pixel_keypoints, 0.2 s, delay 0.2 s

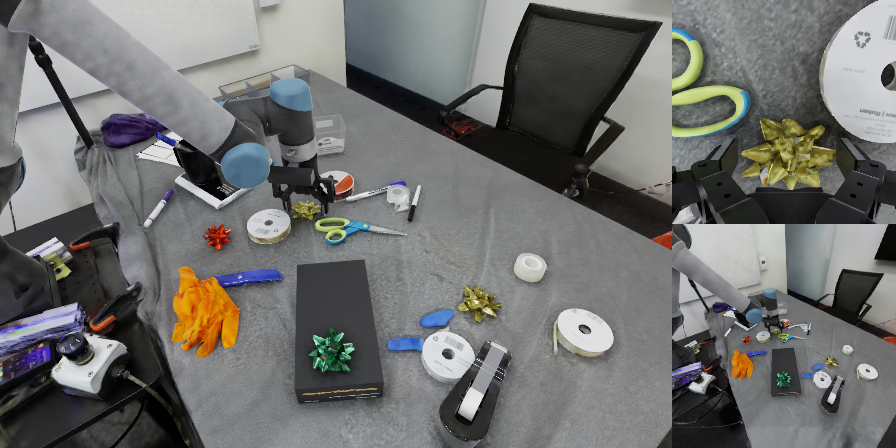R -70 -34 912, 5 74 67, -98 -10 18, 79. Camera 601, -5 -74 -67

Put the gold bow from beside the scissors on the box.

R465415501483480504458477497
